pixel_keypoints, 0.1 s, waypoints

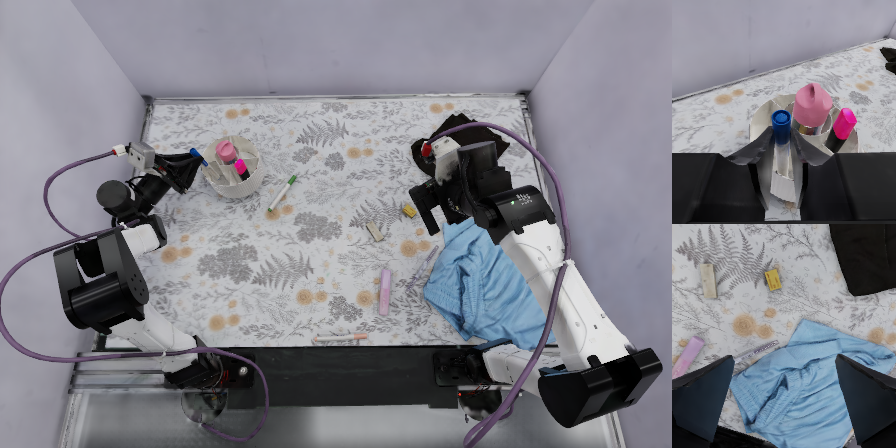R 227 -38 770, -18 -19 96, 86 -51 6, 93. L -332 -158 861, 56 -79 22, 81 49 -32, 15. Camera 896, -1 -37 -93

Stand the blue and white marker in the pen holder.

R638487500585493500629452500 L331460516367404517361399511
